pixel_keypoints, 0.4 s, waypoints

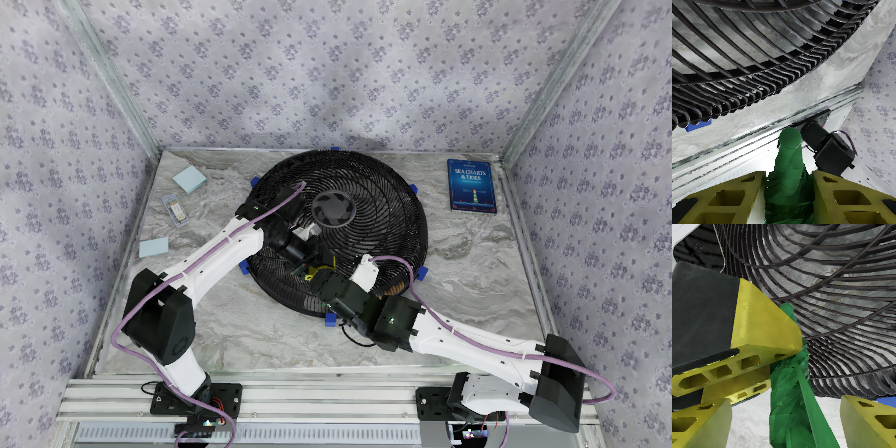R -16 136 832, -41 -21 89, 70 55 45, 55. L -21 112 863, 69 55 47, 73 -54 -42, 20. Camera 968, 2 -51 -86

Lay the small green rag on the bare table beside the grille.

R517624500490589515496595485 L452531500494569505488576495
